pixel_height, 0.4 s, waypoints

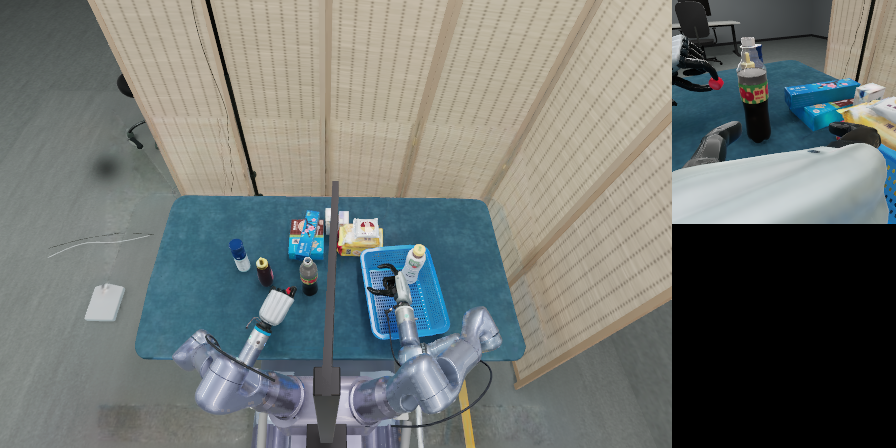R 156 1136 557, -87 20 44, 46 2 89, 81, tips 7 79 134, 0 147 143, -14 79 95, -27 82 77, -43 80 68. L -139 1185 525, 31 64 71, 54 -73 42, 28, tips 4 93 117, 23 117 141, 25 77 89, 38 77 75, 54 78 64. Camera 1326, 2 82 57, 100 -2 0

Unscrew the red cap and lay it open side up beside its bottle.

R408282190491522486507t500500500i500500500 L293302089519514548472t500500500i500500500
